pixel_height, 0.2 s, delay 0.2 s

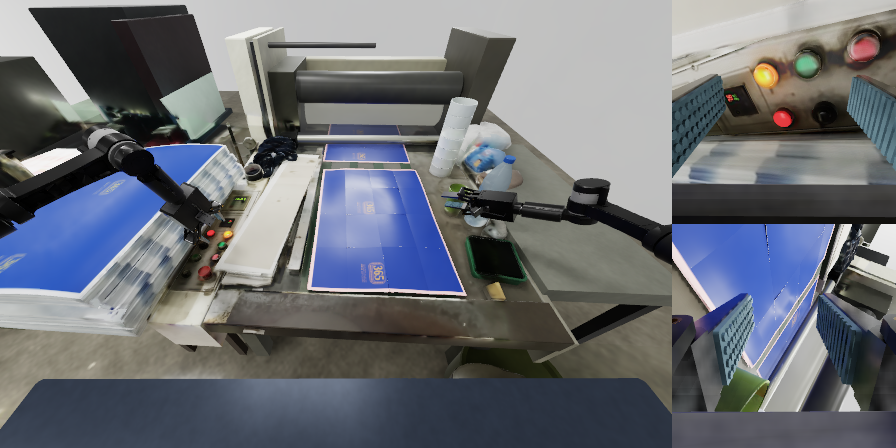R 410 531 664, -63 37 68, -50 -87 1, 41. L -404 538 520, -7 93 37, -39 32 -86, 76. Base. Camera 647, 0 70 71, 100 1 0

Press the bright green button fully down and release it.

R448199116500500500502 L210231111499497501501 B500500500
